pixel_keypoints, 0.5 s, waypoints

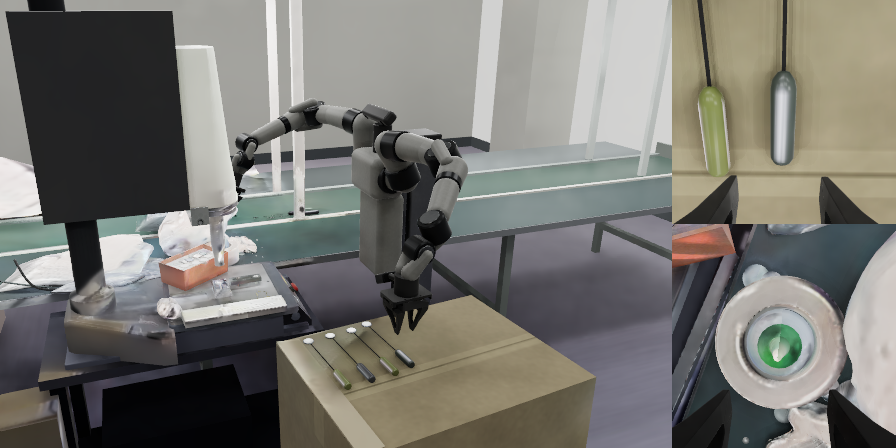R -400 -55 2104, -32 95 5, -65 -26 72, 43. L 158 238 1365, 0 94 34, 90 -14 41, 37. Base. Camera 867, 0 -94 -34

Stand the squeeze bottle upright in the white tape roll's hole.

R400425500394477498384470502 L570584500580650501556659499 B500500500
